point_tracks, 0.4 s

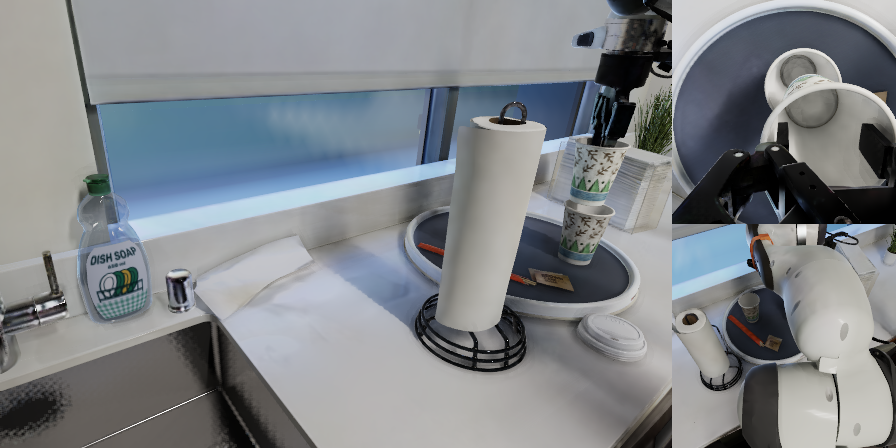R 483 -134 777, -2 91 41, -29 39 -87, 52. Camera 416, 5 -91 -41
0: (619.7, 81.7, 0.727)
1: (595.6, 145.9, 0.808)
2: (605.9, 155.5, 0.745)

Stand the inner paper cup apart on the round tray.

0: (564.4, 82.2, 0.768)
1: (544.4, 143.6, 0.848)
2: (551.9, 152.1, 0.784)
